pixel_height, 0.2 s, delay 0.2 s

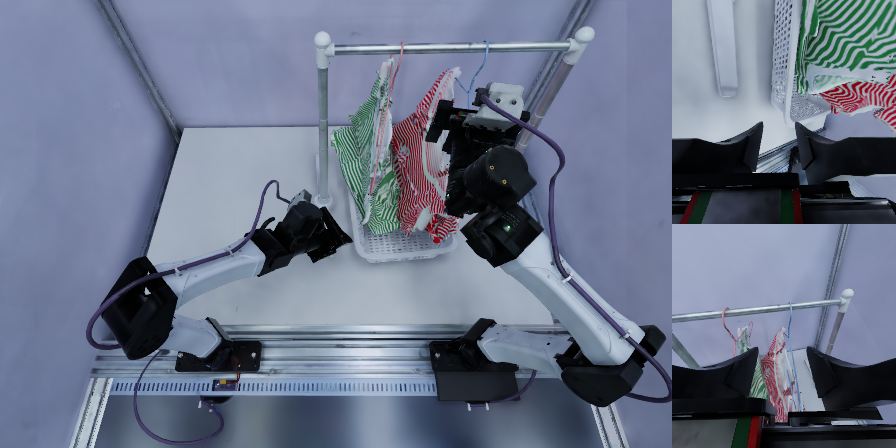R 218 442 484, 20 -21 96, 98 0 -21, 77. L -9 817 426, 50 66 56, 73 -67 14, 51. Camera 951, -2 86 51, 100 2 0

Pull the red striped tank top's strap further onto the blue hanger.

R479112520500504499501 L340237168508500490501
